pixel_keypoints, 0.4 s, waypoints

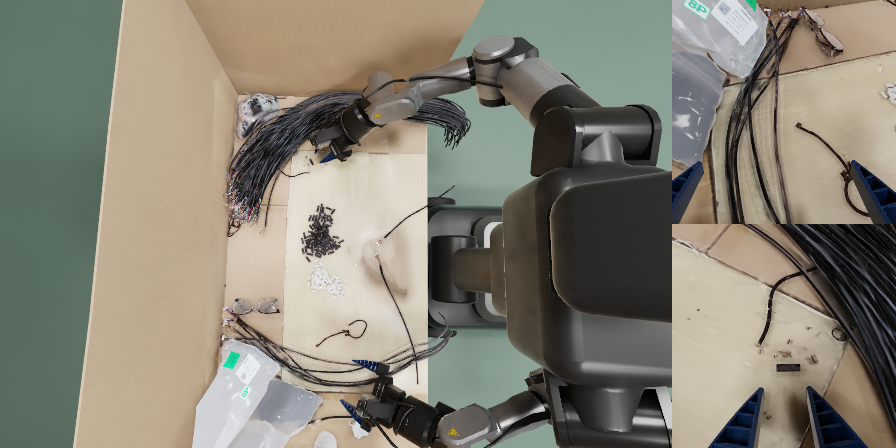R -47 -207 1089, -57 37 73, -47 -88 8, 30. L 39 410 931, -79 -20 58, 30 -95 9, 101. Camera 1096, 1 -10 -100

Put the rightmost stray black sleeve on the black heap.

R506366500488411499479386500
